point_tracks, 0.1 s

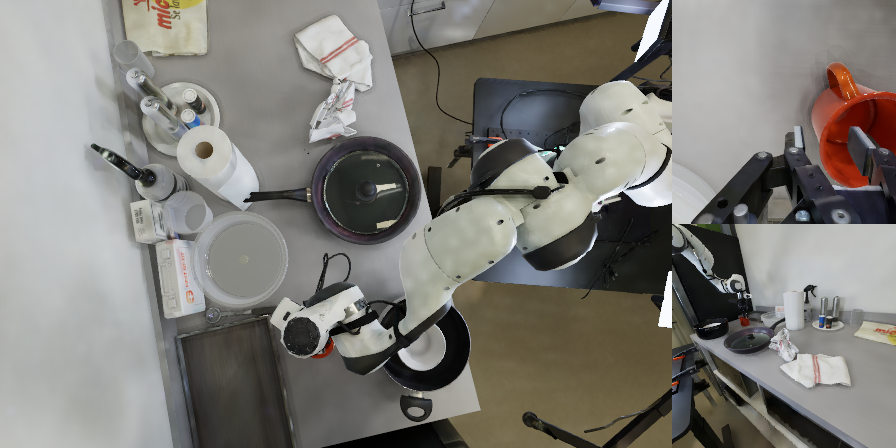R -51 263 1070, 4 17 98, 24 96 -17, 41. Camera 1185, 0 -13 -99
0: (312.3, 328.0, 0.952)
1: (314.0, 312.8, 1.075)
2: (319.4, 335.9, 1.065)

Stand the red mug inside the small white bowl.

0: (310.4, 328.3, 0.969)
1: (311.5, 313.7, 1.093)
2: (316.7, 336.2, 1.082)
